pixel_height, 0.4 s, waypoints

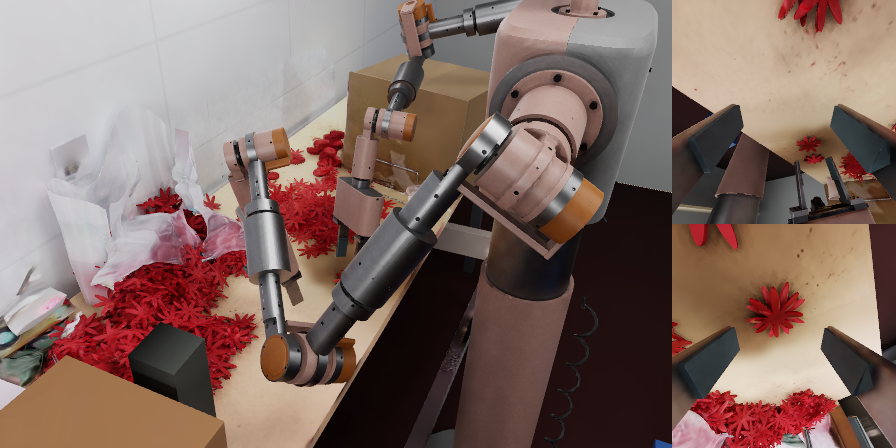R 30 716 1010, -13 96 -23, 41 -16 -90, 71. L -91 677 868, 23 97 12, -49 1 87, 78. Camera 775, 0 53 85, 100 0 0

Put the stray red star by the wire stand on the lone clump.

R349255066500500500498 L286285097500500500501
